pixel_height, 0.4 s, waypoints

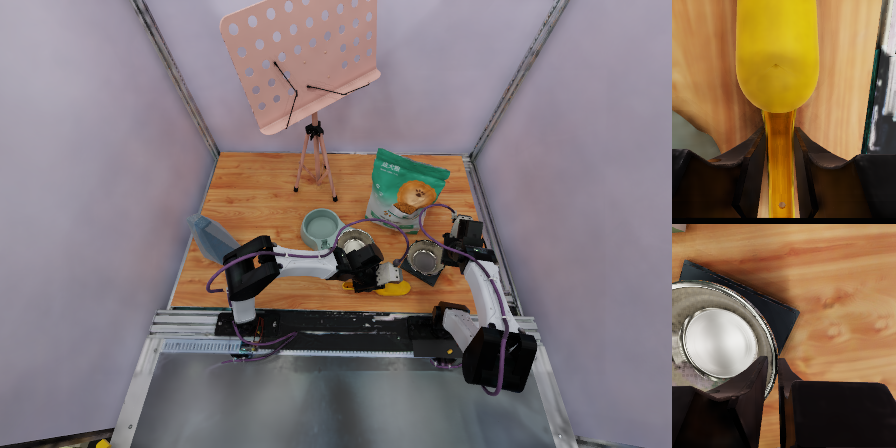R 361 868 383, 11 84 53, 98 -2 -18, 8. L 104 916 304, 57 82 -1, -2 0 -100, 24. Camera 941, -1 86 51, 100 1 0

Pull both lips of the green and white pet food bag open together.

R447258072499499500522 L370286025500500500524
